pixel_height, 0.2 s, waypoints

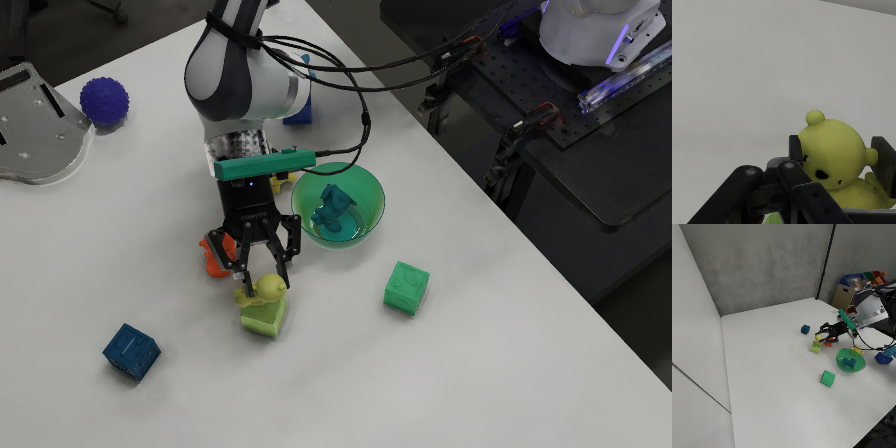R -100 913 441, 22 45 -86, -90 -26 -36, 50. Camera 1042, 0 86 51, 100 0 0

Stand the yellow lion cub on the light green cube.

R269286128501500500460
